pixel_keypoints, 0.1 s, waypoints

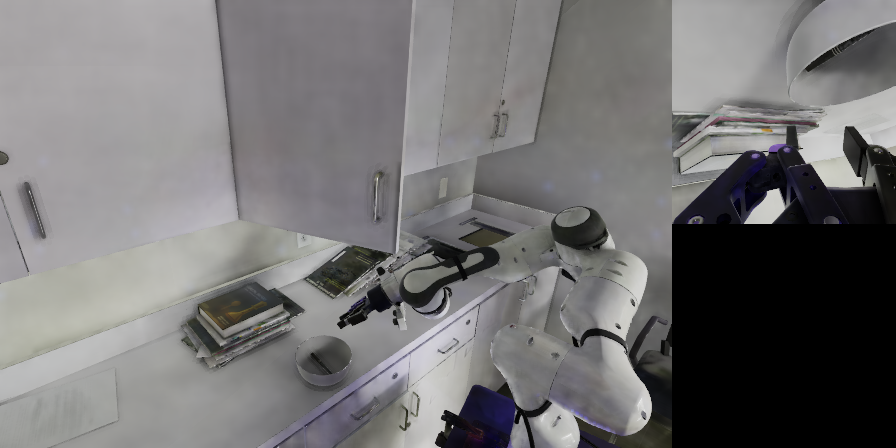R 21 301 1167, -80 56 21, -15 16 -98, 40. Camera 859, 0 -92 -38

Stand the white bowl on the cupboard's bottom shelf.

R535616519505637518503650519
